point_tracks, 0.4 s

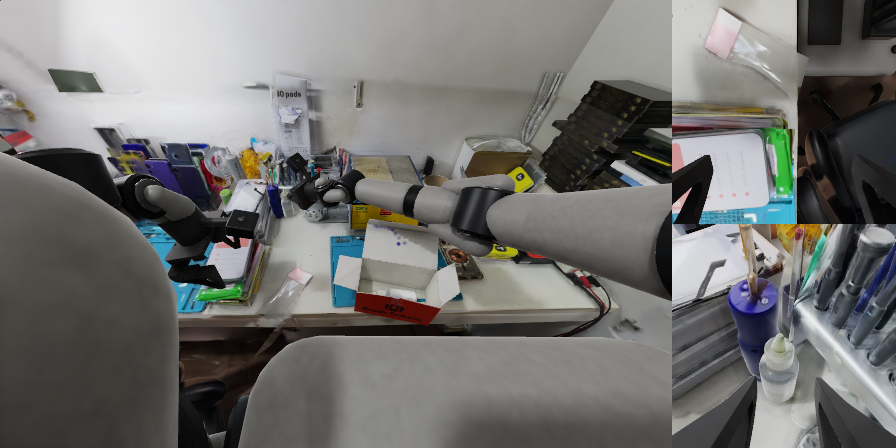R -130 -94 706, -69 -1 72, 58 -59 56, 36. L -209 76 436, 24 68 69, 0 71 -70, 89. Base. Camera 549, 0 -70 -72
0: (318.9, 190.2, 0.620)
1: (287.9, 198.7, 0.691)
2: (300.3, 189.4, 0.722)
10: (183.1, 220.2, 0.353)
11: (216.8, 289.4, 0.398)
12: (236.2, 241.6, 0.474)
base: (0.000, 0.000, 0.000)

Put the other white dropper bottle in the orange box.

0: (311.9, 190.6, 0.641)
1: (282.4, 198.9, 0.711)
2: (294.9, 189.6, 0.743)
10: (183.0, 220.2, 0.353)
11: (216.8, 289.4, 0.398)
12: (236.2, 241.6, 0.474)
